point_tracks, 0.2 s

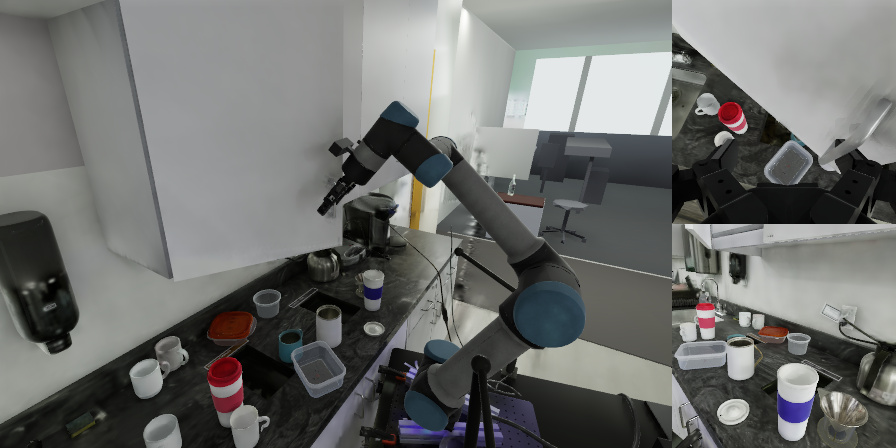R -20 -46 857, -57 67 48, 35 -33 88, 85. Camera 866, 0 -94 -35
0: (356.3, 172.0, 0.800)
1: (320.5, 212.4, 0.811)
2: (335.4, 200.7, 0.903)

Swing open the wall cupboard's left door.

0: (370.2, 185.1, 0.723)
1: (324.3, 221.6, 0.748)
2: (345.6, 209.0, 0.834)
